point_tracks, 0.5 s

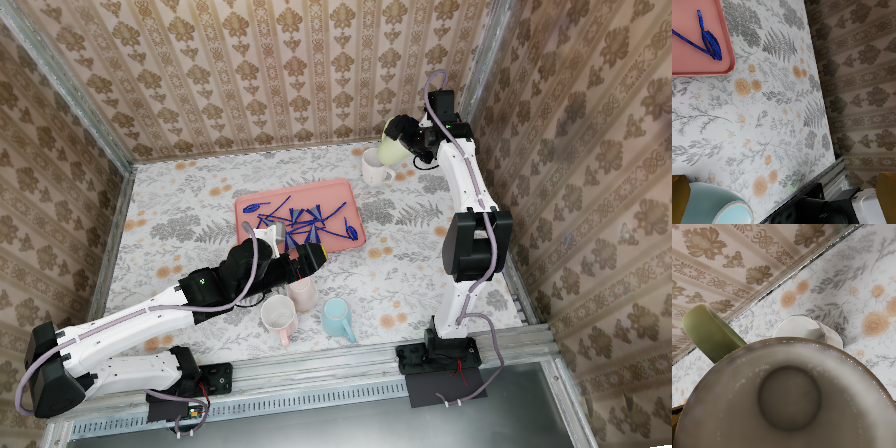R 180 -220 981, -30 -17 94, 82 46 35, 81. L -59 79 817, 69 -21 69, 62 -33 -71, 93. Camera 961, -2 -54 -84
0: (428.2, 139.2, 0.869)
1: (389.4, 130.6, 0.964)
2: (418.1, 151.2, 0.999)
10: (264.5, 276.2, 0.734)
11: (324.5, 252.5, 0.777)
12: (295.5, 266.2, 0.858)

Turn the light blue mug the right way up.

0: (437.8, 134.1, 0.900)
1: (413.4, 138.1, 1.017)
2: (433.2, 146.5, 1.022)
10: (283.3, 300.7, 0.729)
11: (333.7, 282.5, 0.815)
12: (291.6, 292.8, 0.861)
